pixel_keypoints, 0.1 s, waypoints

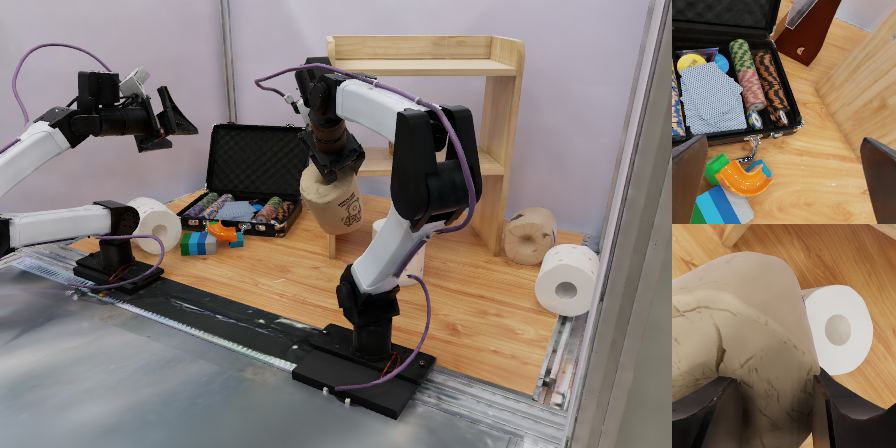R 12 -95 1031, 4 28 96, 86 -50 11, 36. L -350 -199 1197, 58 -18 80, 76 -24 -60, 91. Camera 553, 0 -92 -38

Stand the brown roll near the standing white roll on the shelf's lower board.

R510365492515410495524409486 L298372500360354500331380500
